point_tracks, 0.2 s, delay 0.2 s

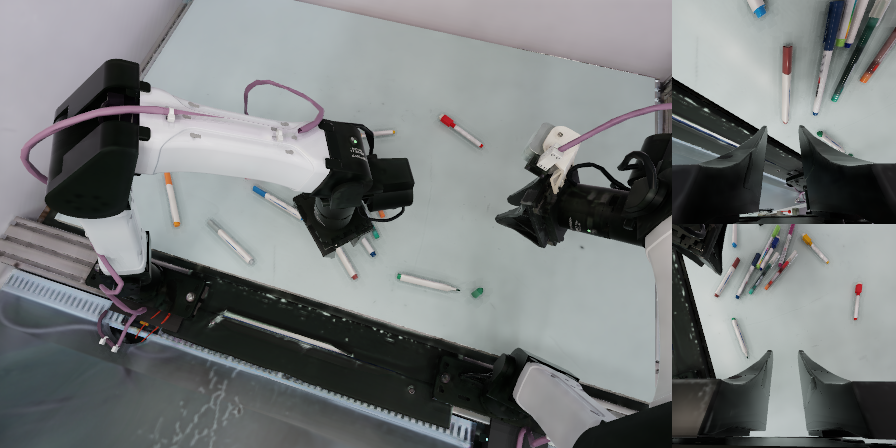R 251 -25 590, -64 -25 72, 57 -79 24, 33. L 6 33 685, -8 26 96, 87 -45 19, 38. Camera 712, 0 -40 -92
0: (600.8, 228.0, 0.503)
1: (500.0, 221.4, 0.583)
2: (517.1, 193.1, 0.596)
10: (347.2, 225.8, 0.570)
11: (354.5, 235.7, 0.691)
12: (324.6, 251.7, 0.680)

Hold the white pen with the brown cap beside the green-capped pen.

0: (615.6, 187.0, 0.488)
1: (508.3, 168.3, 0.544)
2: (528.5, 137.3, 0.553)
10: (347.2, 225.8, 0.570)
11: (354.6, 235.7, 0.691)
12: (324.5, 251.8, 0.680)
